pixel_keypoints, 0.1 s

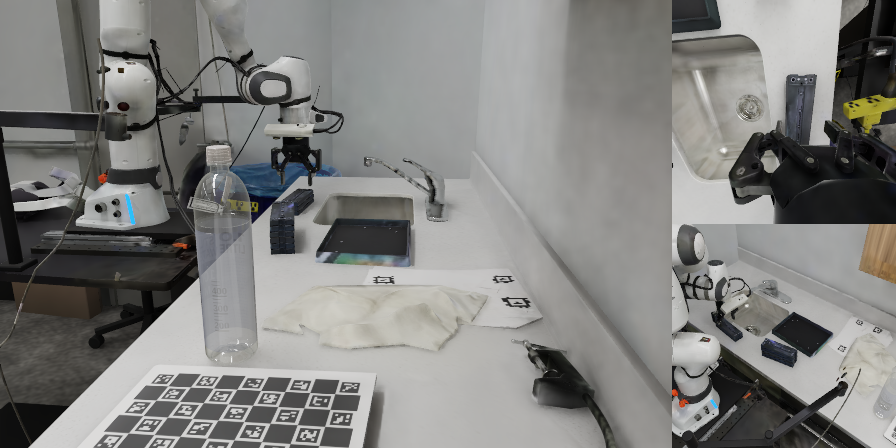R -112 -114 1529, -1 96 28, -98 -6 20, 76. Camera 387, -1 -96 -28

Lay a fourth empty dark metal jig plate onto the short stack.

R460378500479442500444439501
